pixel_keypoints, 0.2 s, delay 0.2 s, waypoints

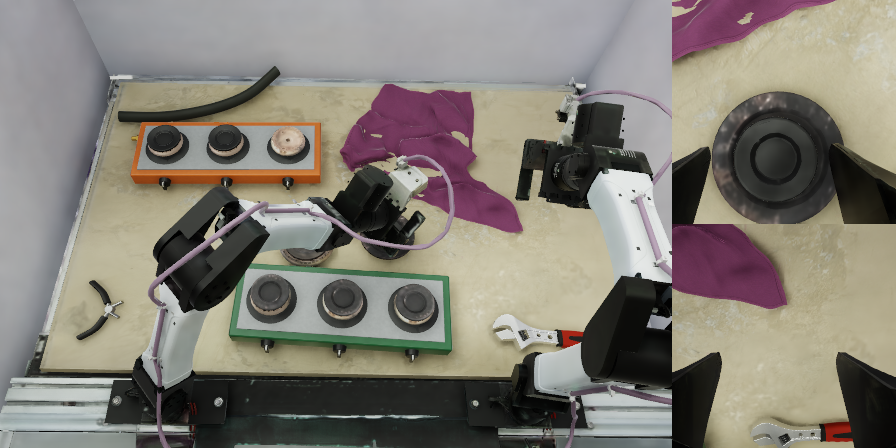R 378 -51 951, 7 -6 100, 99 15 -6, 87. L 109 -4 1057, 60 -12 79, 63 68 -37, 87. Camera 962, 1 -49 -87

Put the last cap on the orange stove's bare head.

R733458500678451500740464500 L521511503573529502536472504
